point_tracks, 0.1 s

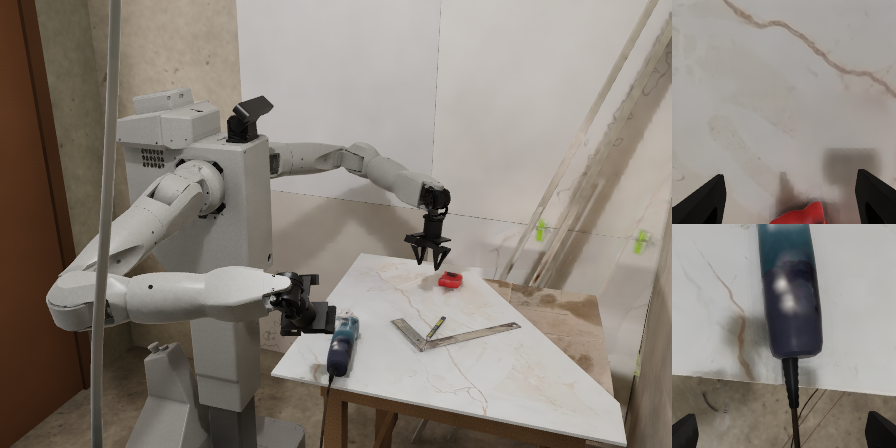R -48 250 1406, 26 52 81, 96 -6 -27, 80. L 290 126 1883, -9 97 24, -66 -23 72, 63. Base. Camera 893, 0 -94 -34
0: (300.0, 309.9, 1.308)
1: (295.7, 330.7, 1.420)
2: (336.1, 330.4, 1.393)
10: (433.1, 227.1, 1.854)
11: (418.3, 260.3, 1.913)
12: (438.7, 267.8, 1.853)
base: (0.000, 0.000, 0.000)

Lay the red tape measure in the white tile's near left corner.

0: (299.9, 310.0, 1.309)
1: (294.9, 331.0, 1.419)
2: (336.1, 330.8, 1.393)
10: (437.9, 224.9, 1.876)
11: (421.4, 257.9, 1.932)
12: (444.4, 265.4, 1.871)
